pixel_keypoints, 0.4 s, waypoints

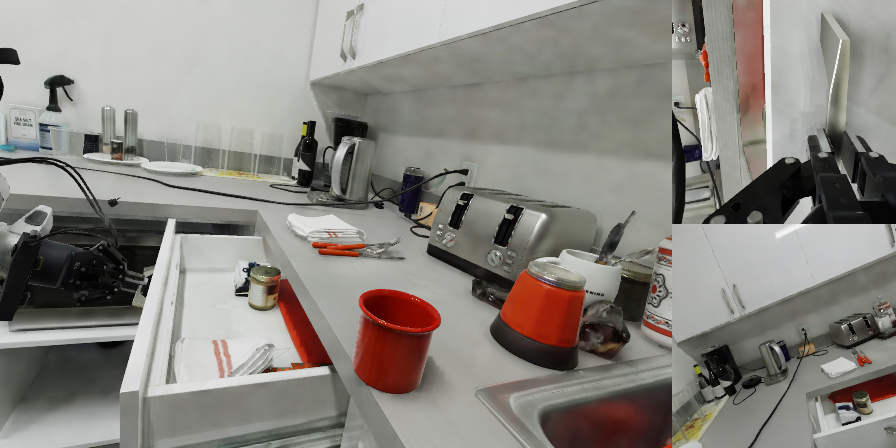R -376 115 653, 82 34 45, -44 89 11, 15. Camera 250, 16 -96 -24

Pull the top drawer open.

R210562483288586484284600481
